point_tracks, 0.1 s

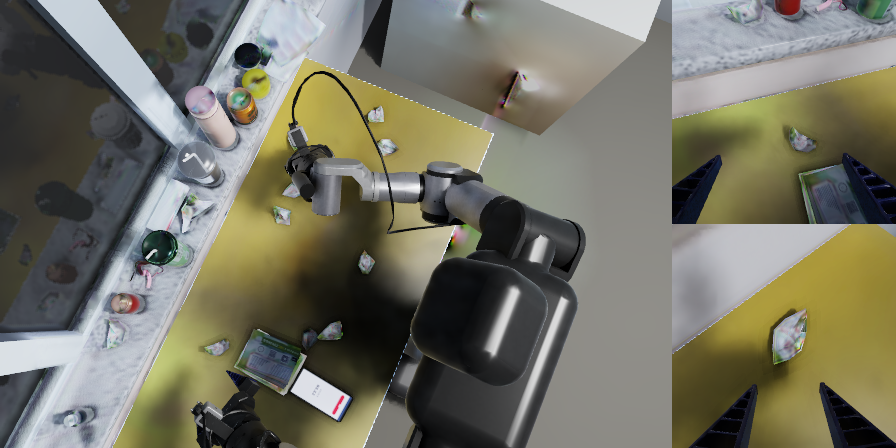R -91 -198 1413, -29 -44 85, 89 -44 7, 54. L -275 378 1158, -61 -39 69, 63 -76 13, 103. Camera 1429, 0 -18 -98
0: (313.7, 167.0, 1.311)
1: (290.6, 157.7, 1.411)
2: (314.8, 146.1, 1.416)
10: (239.3, 427.4, 1.075)
11: (231.7, 370.1, 1.166)
12: (195.3, 414.2, 1.150)

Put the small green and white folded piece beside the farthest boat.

0: (312.8, 165.4, 1.311)
1: (289.8, 155.3, 1.410)
2: (314.5, 144.2, 1.415)
